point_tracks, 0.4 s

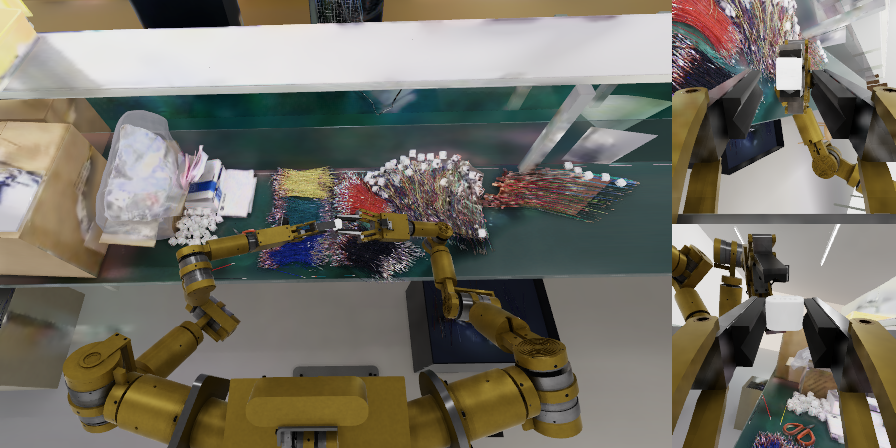R 12 2 1044, -93 -5 -37, -6 -96 28, 28. L -28 10 1023, 82 -16 56, 51 -27 -82, 40. Camera 1226, -2 -46 -89
0: (376.2, 226.7, 1.089)
1: (340.7, 232.7, 1.037)
2: (339.7, 216.9, 1.051)
10: (289.3, 234.8, 0.956)
11: (331.4, 224.7, 0.998)
12: (321.4, 230.2, 1.047)

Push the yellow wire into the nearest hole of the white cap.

0: (376.3, 226.7, 1.089)
1: (340.5, 228.1, 1.041)
2: (340.0, 221.6, 1.047)
10: (282.3, 235.6, 0.944)
11: (325.3, 225.0, 0.985)
12: (315.3, 230.6, 1.036)
